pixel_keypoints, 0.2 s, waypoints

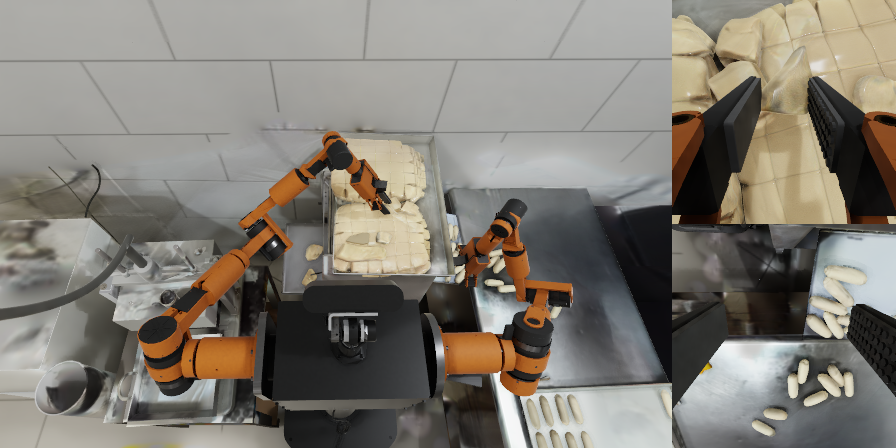R 406 162 1224, -3 46 89, -3 -89 46, 72. L 159 -57 1182, 52 47 71, -19 87 -45, 30. Camera 1492, 1 -50 -87

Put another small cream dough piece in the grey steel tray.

R636553500626594500621554500 L519435504534470515534453510
